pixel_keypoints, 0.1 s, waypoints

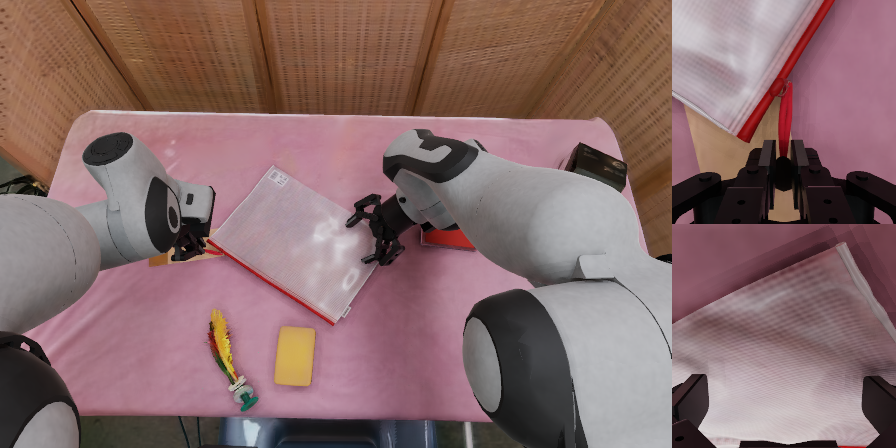R 46 42 881, -66 50 56, 35 86 -37, 85. L -290 46 836, 7 46 89, 0 89 -46, 9. Camera 851, 1 -37 -93

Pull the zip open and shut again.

R566489510519503512536560514 L323474539353519538356506531
